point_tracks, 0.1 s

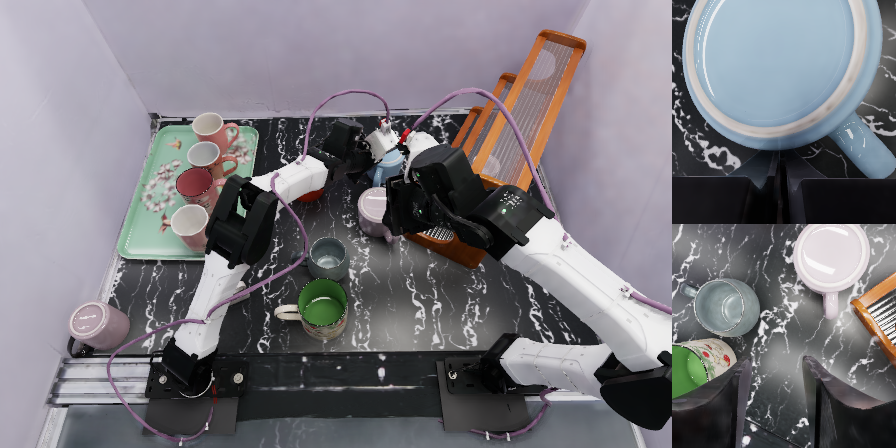R 113 -19 710, -38 -20 91, 91 -26 32, 39. L 80 -153 1020, 59 -17 78, 49 86 -18, 0. Camera 852, -1 -51 -86
0: (436.8, 227.3, 0.601)
1: (383.1, 218.1, 0.700)
2: (410.6, 209.9, 0.719)
10: (339.6, 169.3, 0.926)
11: (368.0, 169.6, 1.018)
12: (364.3, 163.4, 1.022)

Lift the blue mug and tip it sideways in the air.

0: (436.8, 227.4, 0.601)
1: (383.0, 218.2, 0.700)
2: (410.8, 209.9, 0.719)
10: (343.4, 166.2, 0.932)
11: (371.2, 167.0, 1.024)
12: (367.6, 160.7, 1.028)
